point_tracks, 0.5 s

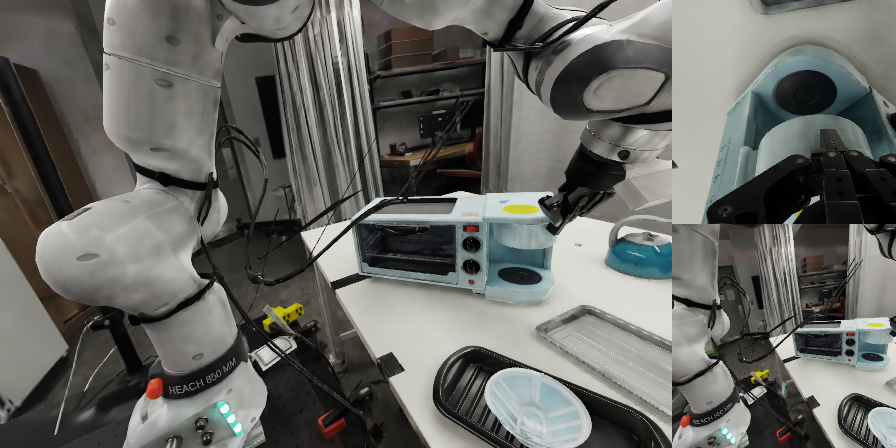R 411 7 514, 7 70 71, -97 22 -11, 0. Camera 426, -16 -93 -32
0: (593.2, 174.9, 0.428)
1: (559.8, 226.4, 0.515)
2: (550.4, 228.8, 0.513)

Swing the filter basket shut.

0: (579.4, 174.2, 0.439)
1: (550.1, 226.4, 0.523)
2: (540.8, 228.6, 0.520)
